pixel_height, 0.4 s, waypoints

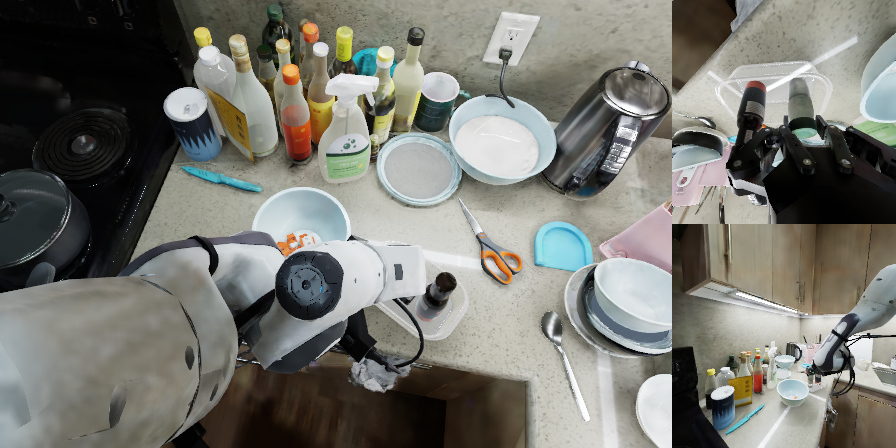R 104 699 271, 37 85 38, -72 0 70, 42. Camera 805, 1 89 45, 100 -1 0

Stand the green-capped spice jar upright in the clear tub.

R394268098502501498460
